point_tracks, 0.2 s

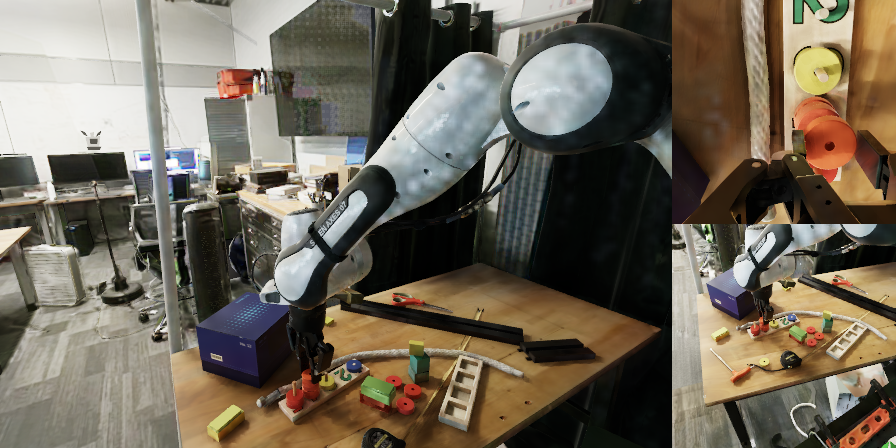R -53 308 722, 3 97 25, 62 18 -76, 35. Camera 551, -3 -97 -26
0: (307.4, 319.9, 0.691)
1: (303.3, 365.0, 0.743)
2: (318.3, 378.3, 0.700)

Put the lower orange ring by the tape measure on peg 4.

0: (307.1, 322.7, 0.695)
1: (305.1, 369.2, 0.740)
2: (316.3, 379.0, 0.709)
